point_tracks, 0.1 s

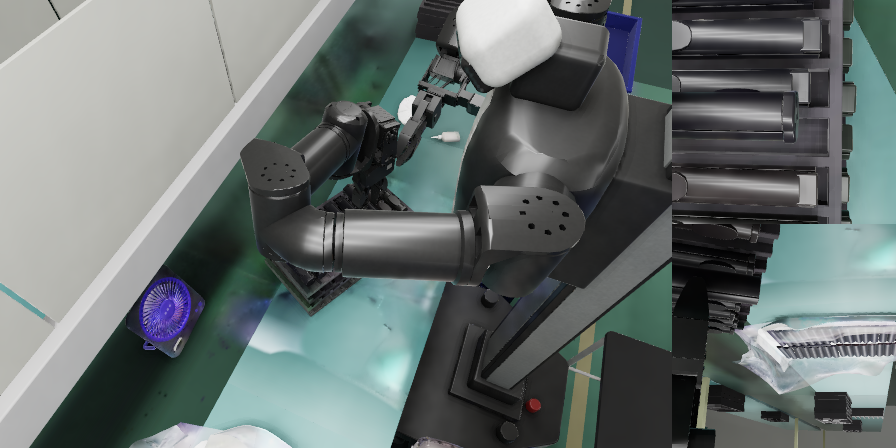R 145 -152 1027, -50 85 -17, -18 -30 -94, 40. L 77 -44 1041, 1 56 83, 78 -53 34, 25. Camera 1024, -1 -56 -83
0: (423.0, 116.1, 1.047)
1: (399.5, 163.7, 1.055)
2: (398.1, 152.4, 0.998)
10: (371.6, 171.3, 0.941)
11: (376.1, 200.2, 1.048)
12: (361.5, 210.0, 1.033)

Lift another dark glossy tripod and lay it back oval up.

0: (422.2, 116.5, 1.047)
1: (398.6, 164.2, 1.055)
2: (397.2, 152.6, 0.998)
10: (368.5, 171.3, 0.932)
11: (371.2, 201.8, 1.037)
12: (360.7, 208.9, 1.026)
